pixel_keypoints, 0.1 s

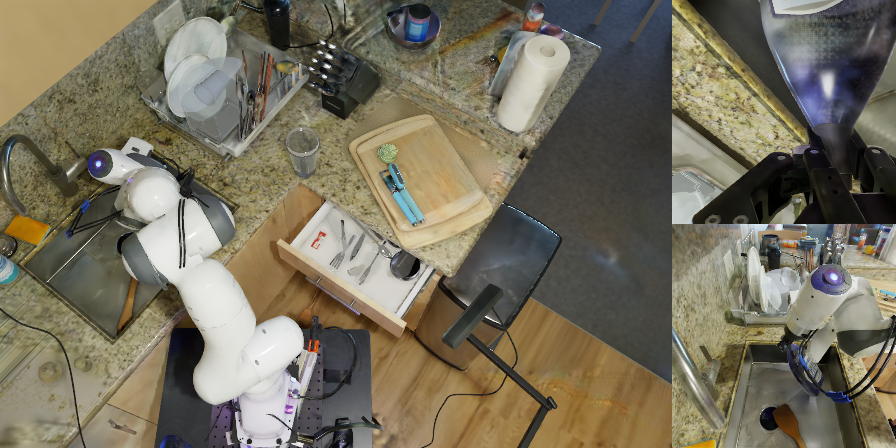R -541 -144 1633, 6 0 100, -94 33 6, 23. Camera 1482, 1 -45 -89

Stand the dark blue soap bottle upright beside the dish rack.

R293406439319405441314406442
